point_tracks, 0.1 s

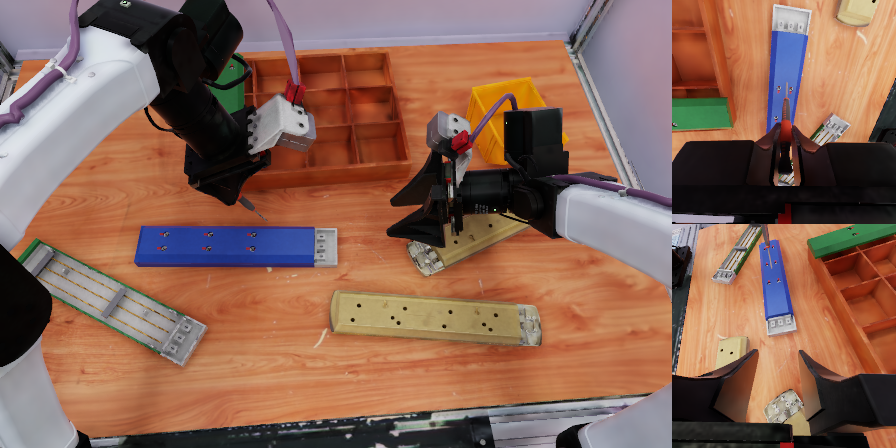R 84 -15 666, -96 4 27, 13 -80 58, 49. L -135 -43 630, 36 48 80, 12 82 -55, 13. Camera 697, 2 -46 -89
0: (486.8, 209.2, 0.634)
1: (395.1, 233.2, 0.646)
2: (398.0, 194.0, 0.686)
10: (176.3, 134.0, 0.534)
11: (233.5, 201.7, 0.621)
12: (233.5, 181.9, 0.639)

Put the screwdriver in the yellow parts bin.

0: (484.3, 209.1, 0.637)
1: (392.9, 232.6, 0.650)
2: (396.5, 193.0, 0.691)
10: (215.0, 139.1, 0.557)
11: (279.3, 199.7, 0.632)
12: (279.2, 188.7, 0.645)
